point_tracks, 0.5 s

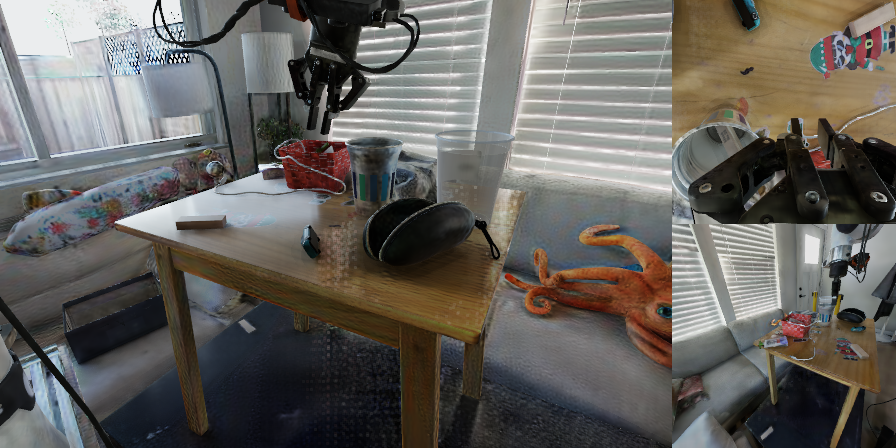R -27 -162 587, -21 89 42, -90 -34 28, 22. Camera 230, -2 -92 -38
0: (334.3, 43.2, 0.537)
1: (330.5, 127.6, 0.581)
2: (307.9, 120.8, 0.593)

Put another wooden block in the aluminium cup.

0: (299.2, 91.6, 0.546)
1: (267.3, 166.0, 0.561)
2: (261.4, 157.1, 0.594)
